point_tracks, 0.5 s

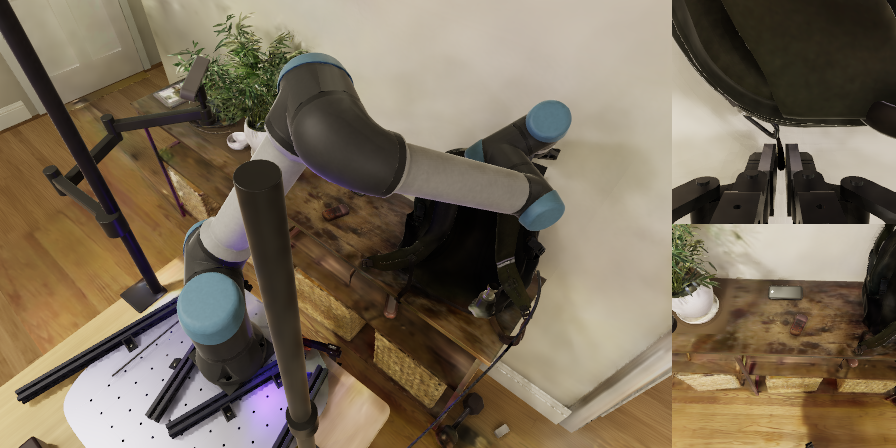R 480 -181 1030, 30 4 95, -87 -40 29, 6. Camera 1378, 0 -65 -76
0: (534.8, 141.0, 0.916)
1: (532.1, 153.8, 1.026)
2: (521.9, 150.1, 1.034)

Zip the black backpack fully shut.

0: (547.2, 150.2, 0.911)
1: (539.8, 161.9, 1.025)
2: (532.0, 158.5, 1.030)
